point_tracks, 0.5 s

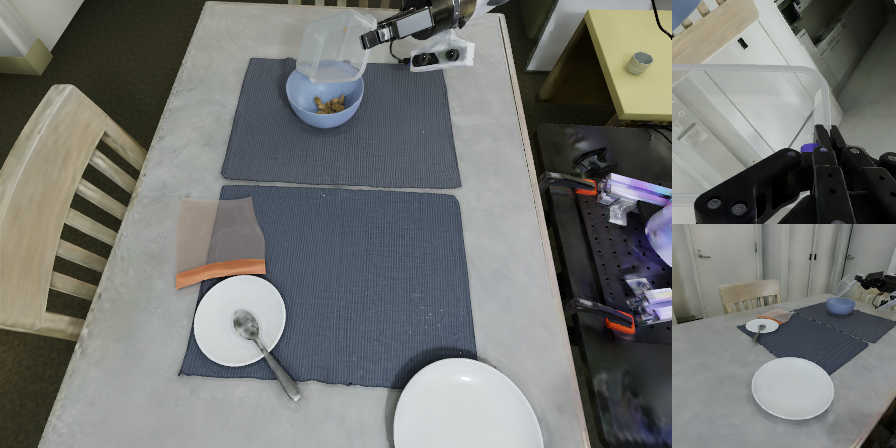R 52 -286 588, -75 53 -40, 58 22 -79, 5. Camera 595, 0 -46 -89
0: (420.0, 16.6, 0.636)
1: (364.2, 41.7, 0.598)
2: (374.4, 39.2, 0.578)

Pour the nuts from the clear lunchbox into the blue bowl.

0: (429.0, -23.9, 0.527)
1: (366.1, 35.5, 0.528)
2: (372.0, 31.9, 0.509)
